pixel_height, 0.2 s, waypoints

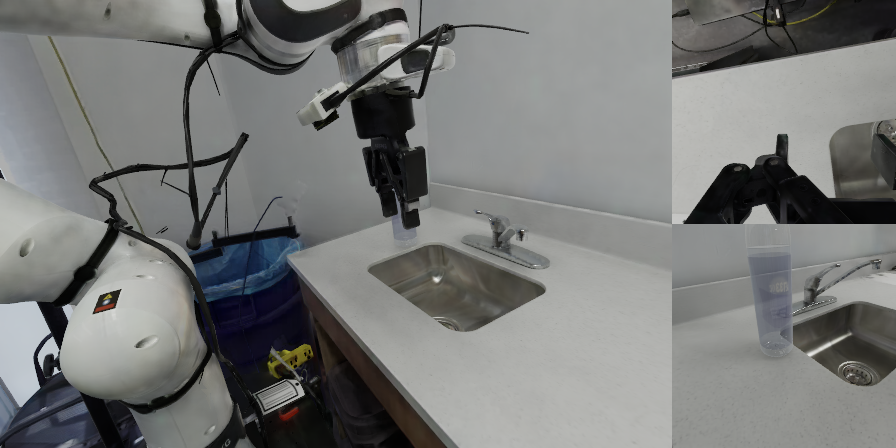R 63 152 430, 4 100 -2, -26 3 97, 64. Camera 430, -6 32 94, 99 17 0

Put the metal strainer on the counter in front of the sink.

R409223248501503499468
